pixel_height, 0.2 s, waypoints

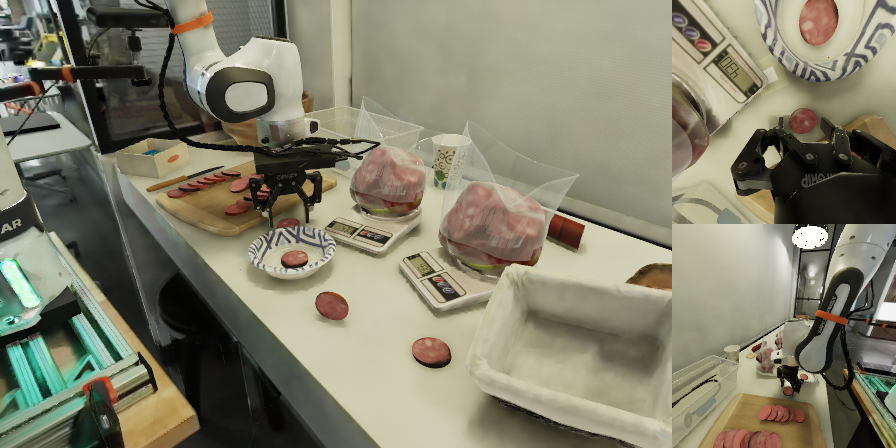R -109 405 782, -1 100 0, -97 -1 -23, 69. Camera 416, -2 47 88, 100 3 0

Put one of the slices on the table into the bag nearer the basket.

R289221012500500500499
